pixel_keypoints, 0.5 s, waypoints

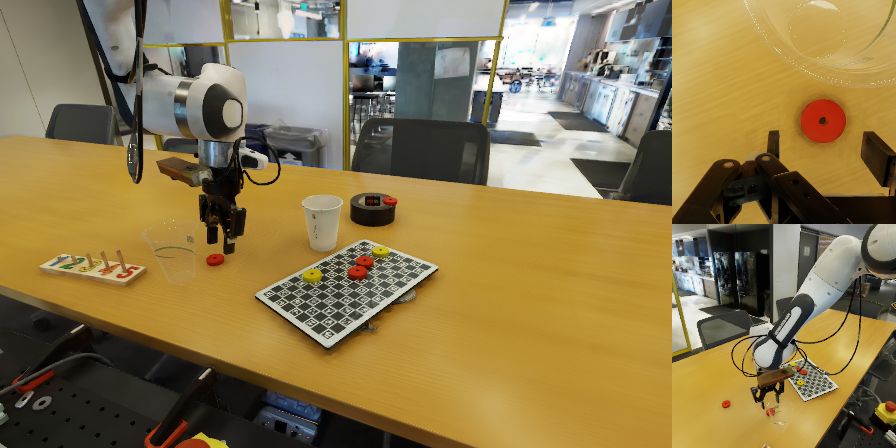R -244 45 730, -12 96 27, -74 -27 62, 60. Camera 399, -1 -90 -44

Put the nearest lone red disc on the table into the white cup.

R385467513392559508369538508
